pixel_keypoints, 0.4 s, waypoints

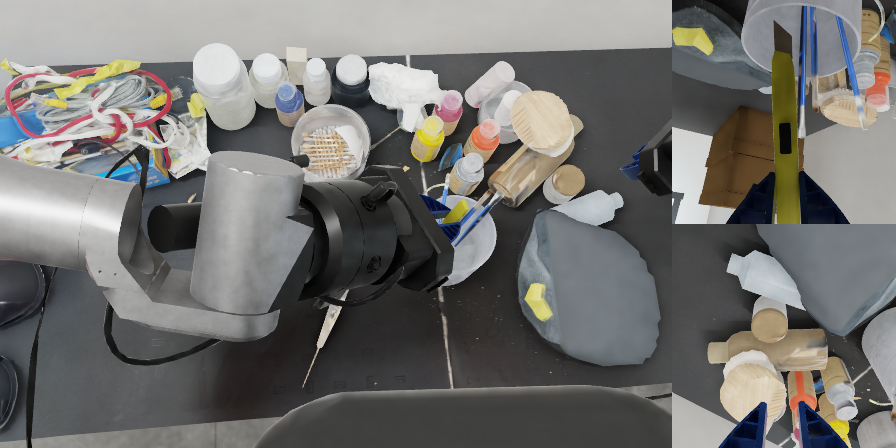R 309 -66 715, -14 12 98, -72 67 -19, 17. L 113 -6 687, 63 -8 77, -51 -79 33, 12. Camera 885, 0 -23 -97

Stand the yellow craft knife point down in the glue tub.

R866361500808386501783424500 L589492539665462507673489516
